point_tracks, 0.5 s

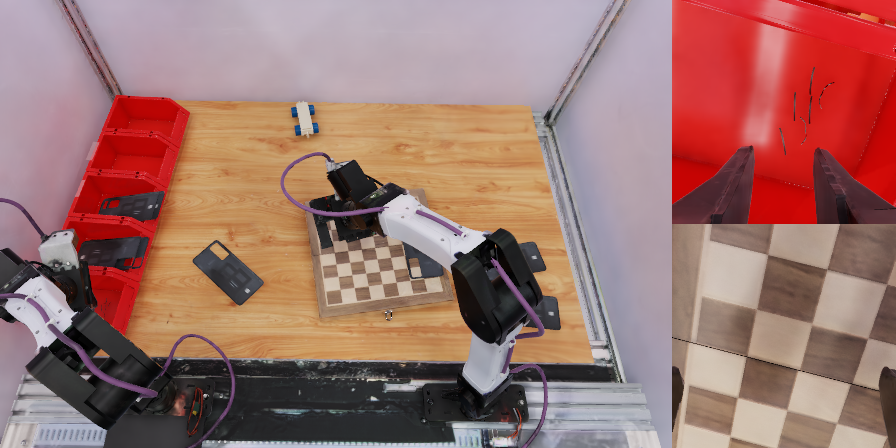R 18 23 1035, -27 7 96, 93 -25 28, 91. L -506 157 964, -10 -1 100, 98 -16 10, 27. Camera 992, 1 -49 -87
0: (362.3, 231.8, 0.919)
1: (320.3, 241.3, 1.019)
2: (367.8, 228.2, 1.050)
10: (56.6, 313.2, 0.844)
11: (97.3, 299.7, 0.966)
12: (73.3, 303.8, 0.961)

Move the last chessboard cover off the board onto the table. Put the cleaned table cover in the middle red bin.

0: (393.6, 217.8, 0.914)
1: (352.7, 235.3, 1.018)
2: (401.6, 225.9, 1.042)
10: (56.5, 313.2, 0.844)
11: (97.5, 299.6, 0.966)
12: (73.0, 303.8, 0.961)
